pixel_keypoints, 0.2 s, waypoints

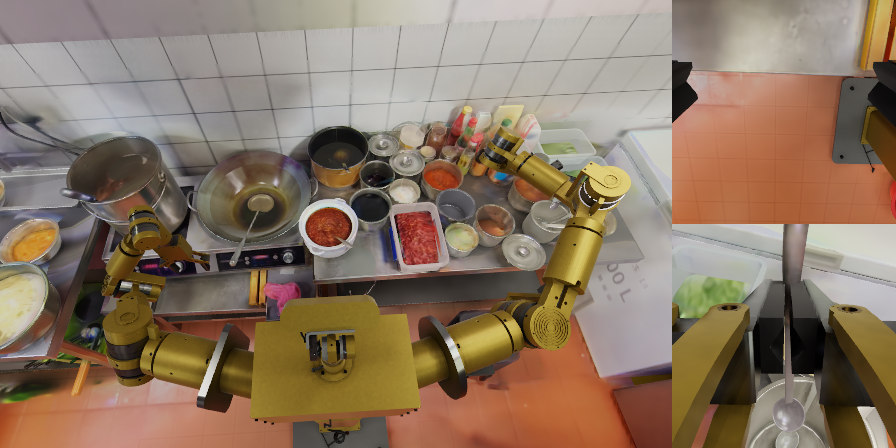R 781 -138 1169, 91 11 40, 19 75 -64, 3. L -502 164 1258, 2 50 86, 100 -8 2, 91. Camera 1428, -2 -52 -85

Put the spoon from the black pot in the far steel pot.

R709435517731442513733446519 L346548500375567500344571500
